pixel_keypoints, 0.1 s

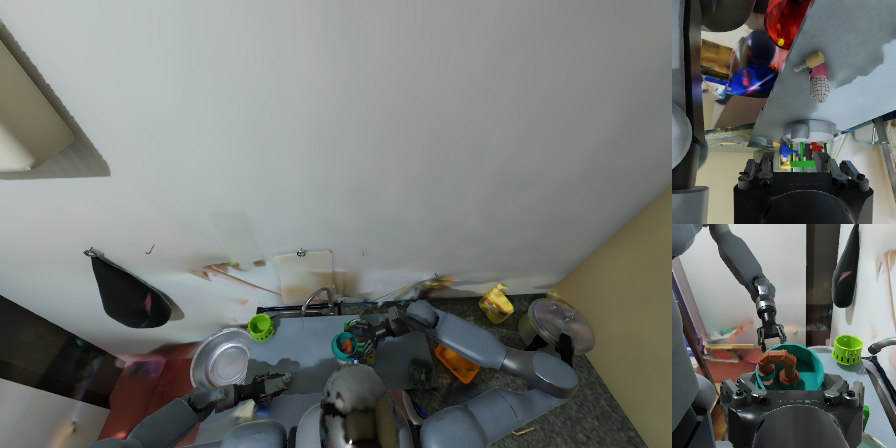R 35 444 940, -87 45 22, -15 -65 75, 86. L -201 618 1002, 86 7 50, -32 -69 65, 49. Camera 1313, -1 -70 -72

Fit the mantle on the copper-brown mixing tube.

R539663500512700506507663494 L415748518443720522448753516
